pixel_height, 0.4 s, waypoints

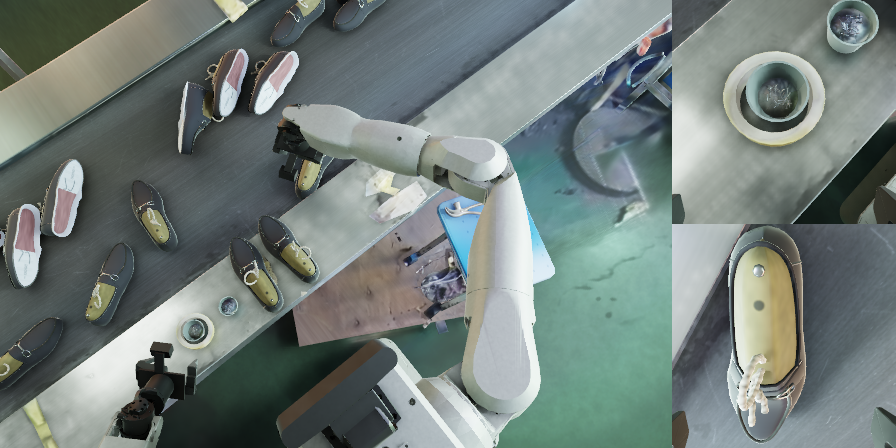R -91 1276 600, 3 100 6, -95 1 31, 87. L -380 1264 52, 8 81 58, 99 0 -12, 89. Camera 1404, 0 95 30, 100 0 0

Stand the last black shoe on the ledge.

R306151124503505499501 L176362139500500500501
